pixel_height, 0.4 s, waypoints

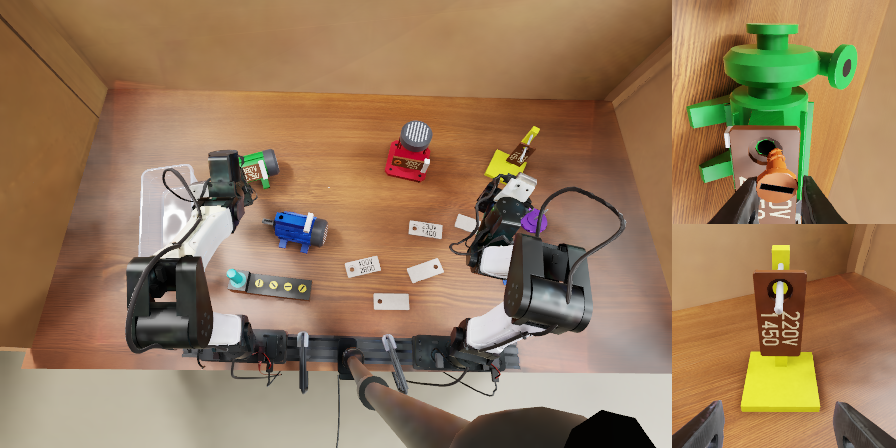R 413 799 410, 48 23 85, 87 0 -49, 53. L -259 812 439, -19 71 68, -23 -70 67, 19. Camera 930, -1 93 36, 100 1 0

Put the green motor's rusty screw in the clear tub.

R509185130500500500501 L236182117501495497495
